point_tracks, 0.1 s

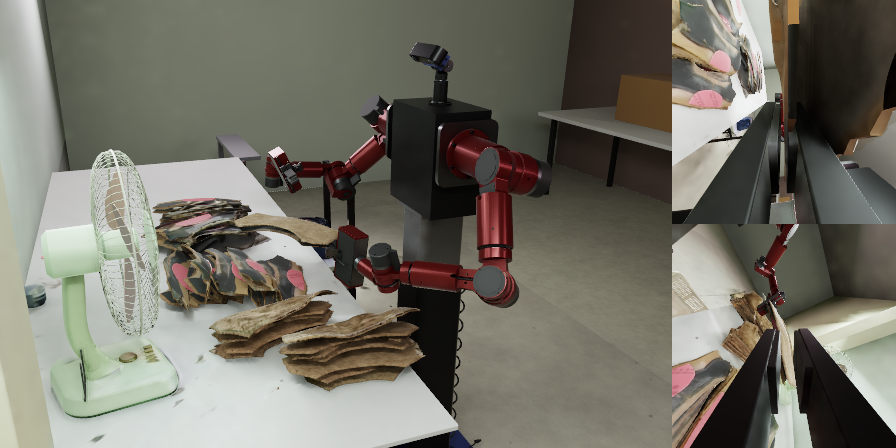R -145 -155 2112, 32 34 -88, -39 -80 -45, 10. L -15 51 1776, -53 -36 77, 9 -93 -37, 3. Camera 924, 0 -94 -34
0: (284.2, 169.1, 2.218)
1: (295.0, 181.9, 2.119)
2: (291.3, 174.6, 2.106)
10: (354.1, 258.9, 1.683)
11: (331.1, 238.4, 1.771)
12: (330.4, 245.8, 1.780)

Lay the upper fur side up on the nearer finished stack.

0: (284.3, 169.3, 2.219)
1: (295.0, 182.0, 2.119)
2: (291.5, 175.0, 2.106)
10: (359.4, 261.4, 1.692)
11: (331.6, 243.4, 1.774)
12: (330.8, 250.0, 1.780)
